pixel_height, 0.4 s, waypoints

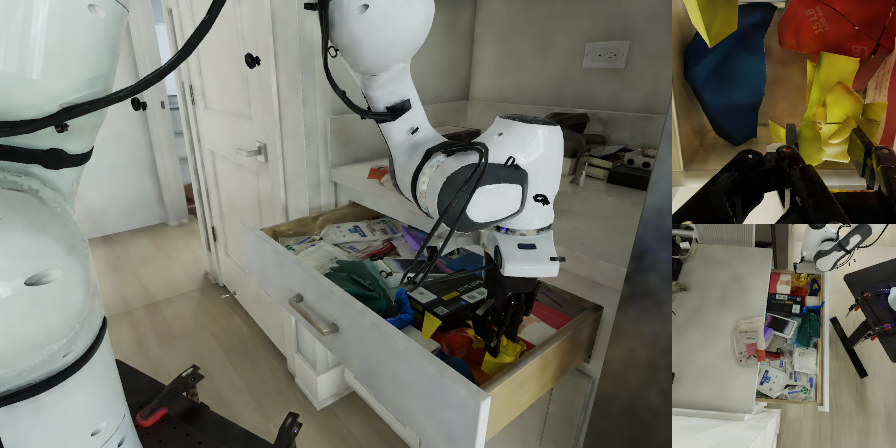R 246 417 519, 5 100 5, 81 -7 58, 41. Camera 316, -1 38 93, 100 3 0

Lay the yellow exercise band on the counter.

R510259034499501499460
